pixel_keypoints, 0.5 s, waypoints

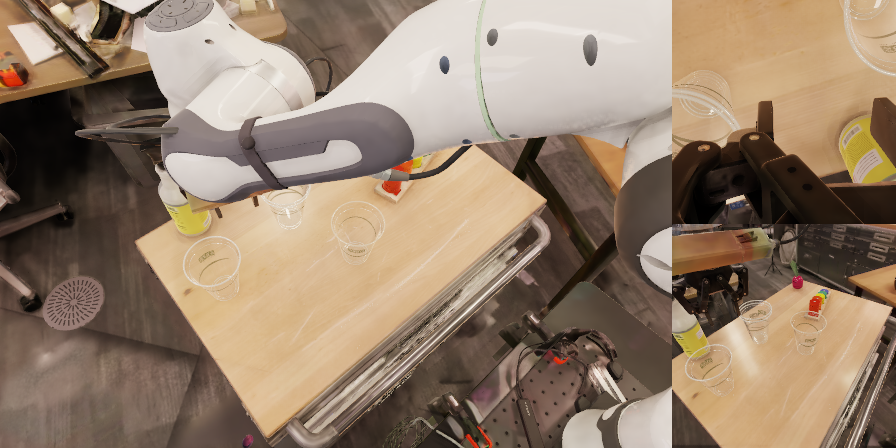R -160 -30 734, -1 52 86, -92 33 -21, 56. Camera 768, 0 -54 -84

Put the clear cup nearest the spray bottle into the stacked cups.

R352459452396513458352537459
